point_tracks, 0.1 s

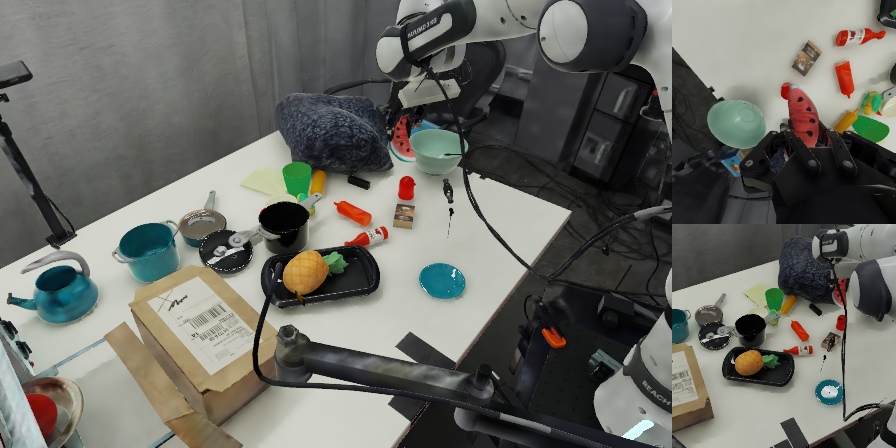R 158 -223 1157, -4 70 72, -93 24 -29, 44. Camera 747, 0 -77 -64
0: (406.0, 92.3, 1.071)
1: (410.1, 132.9, 1.166)
2: (387.6, 137.7, 1.148)

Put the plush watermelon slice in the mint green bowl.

0: (414.8, 87.5, 1.098)
1: (411.4, 129.0, 1.187)
2: (402.9, 130.6, 1.181)
